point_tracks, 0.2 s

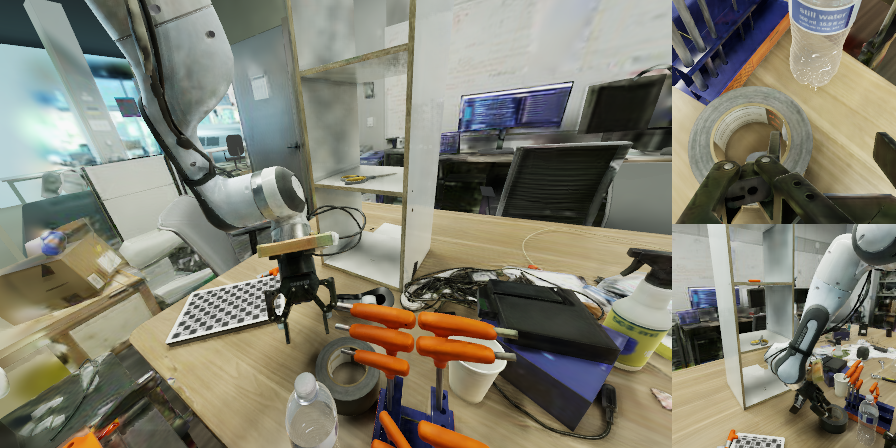R -54 216 440, 21 92 -33, -97 18 -14, 71. Camera 491, -8 -91 -41
0: (298.2, 274.2, 0.479)
1: (331.2, 330.5, 0.446)
2: (284.4, 342.0, 0.433)

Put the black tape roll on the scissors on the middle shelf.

0: (306.1, 290.2, 0.486)
1: (341.7, 344.9, 0.452)
2: (296.3, 359.7, 0.432)
